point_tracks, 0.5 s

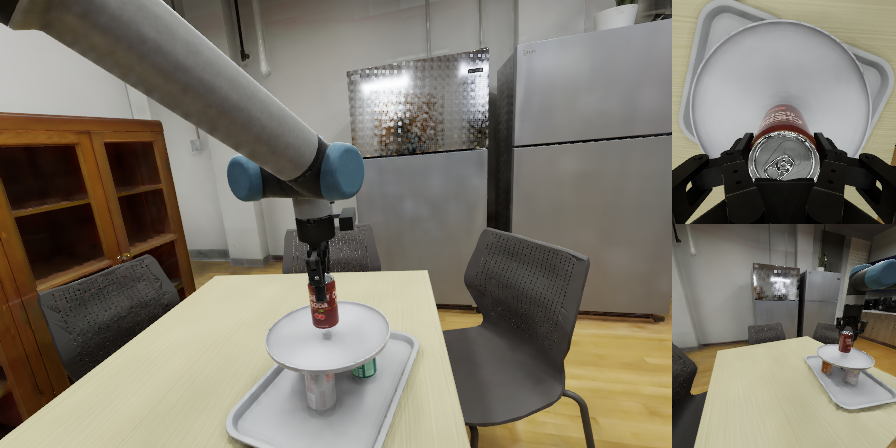R -26 132 675, 10 97 23, -11 24 -96, 54. Camera 507, -10 -97 -23
0: (316.4, 232.2, 0.647)
1: (325.7, 280.9, 0.711)
2: (320.3, 296.5, 0.639)

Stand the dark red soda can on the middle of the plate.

0: (318.0, 245.4, 0.653)
1: (328.1, 289.4, 0.732)
2: (320.6, 313.2, 0.631)
